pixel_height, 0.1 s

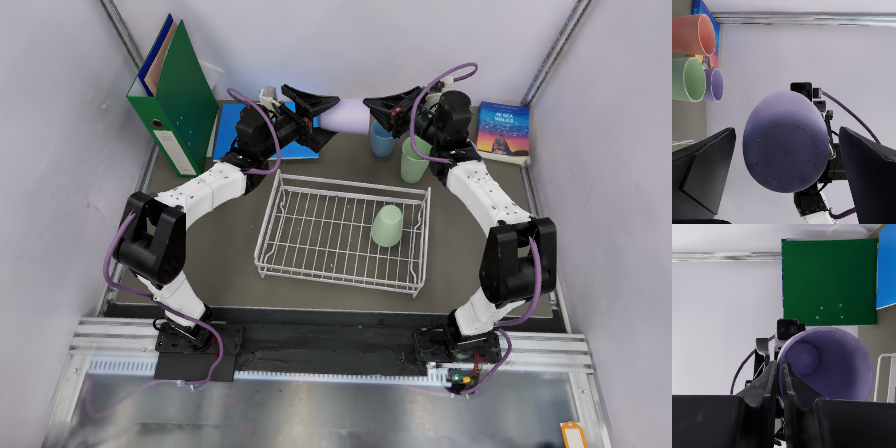R 72 622 631, -68 3 73, 3 100 -2, 5. L -10 656 627, 72 3 69, 1 -100 3, 85. Camera 970, 0 88 47, 100 0 0

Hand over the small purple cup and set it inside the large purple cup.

R370102348500500500495 L332115314501500500501
